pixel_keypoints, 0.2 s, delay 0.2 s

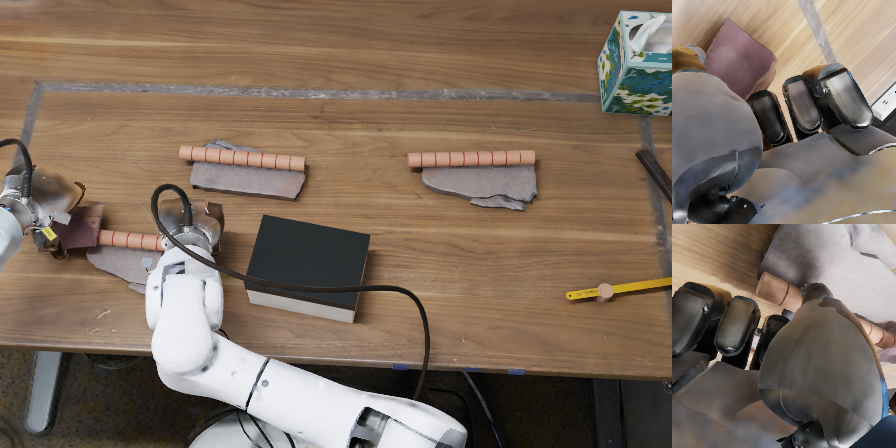R -242 30 1188, -20 39 90, -20 88 -43, 19, tips -18 -152 238, -19 -179 239, -3 -143 149, 20 -139 146, 38 -145 136. L -412 6 1189, -19 41 89, 5 -90 43, 73, tips -29 122 243, -30 209 243, -4 148 149, 15 150 144, 34 154 132. Camera 1114, 0 -44 -90

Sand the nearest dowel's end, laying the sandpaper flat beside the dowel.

R343482500344517498338543502 L231458498245478495236548499t500500500i500499500m500500500
